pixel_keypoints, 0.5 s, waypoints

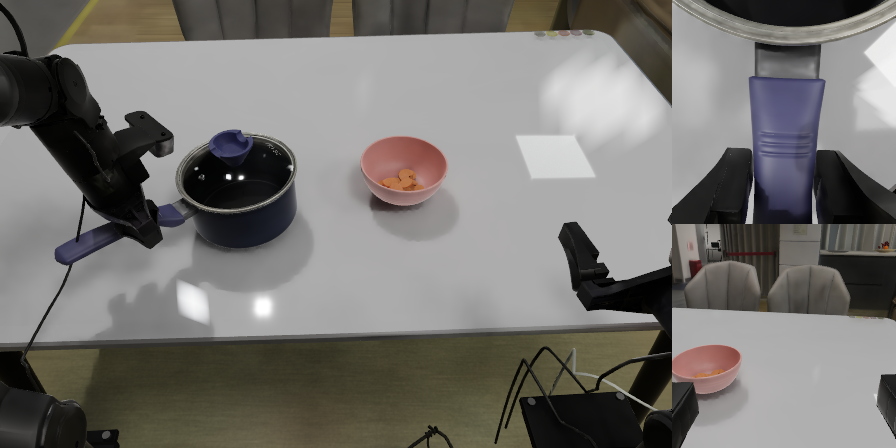R 280 5 482, -16 -68 72, 99 -15 7, 93. L -246 2 637, 12 58 81, 66 56 -49, 29. Camera 548, -2 -68 -73

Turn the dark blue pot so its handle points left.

L249365561303478548299453543
